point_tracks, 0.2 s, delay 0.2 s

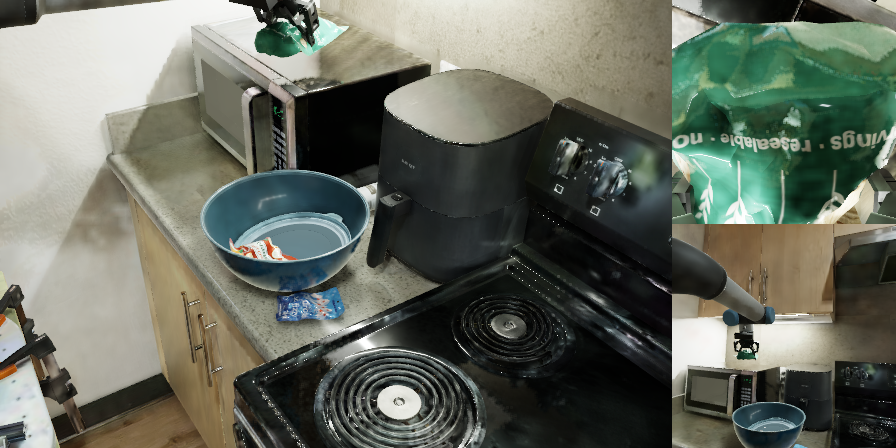R -81 -355 1310, 21 59 78, -83 -31 46, 63. Camera 787, 0 -83 -56
0: (275.8, -15.6, 1.216)
1: (311.1, 42.5, 1.291)
2: (276.5, 34.3, 1.329)

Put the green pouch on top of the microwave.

0: (278.8, 3.2, 1.266)
1: (304.8, 56.1, 1.350)
2: (287.7, 51.4, 1.371)
